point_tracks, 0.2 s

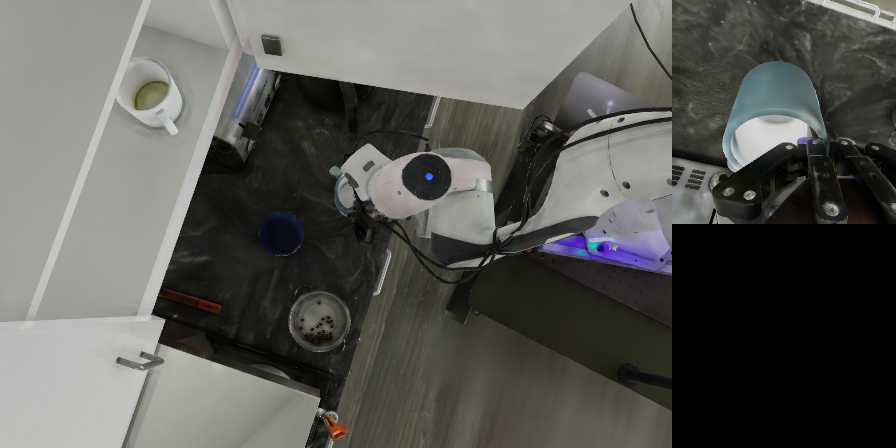R 35 -21 1336, -29 11 95, -4 99 -13, 7. Camera 1462, 1 -12 -99
0: (376.5, 204.3, 1.221)
1: (355.0, 205.7, 1.337)
2: (354.5, 220.1, 1.334)

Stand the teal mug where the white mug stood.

0: (361.9, 182.9, 1.233)
1: (341.6, 186.1, 1.348)
2: (340.4, 196.7, 1.346)
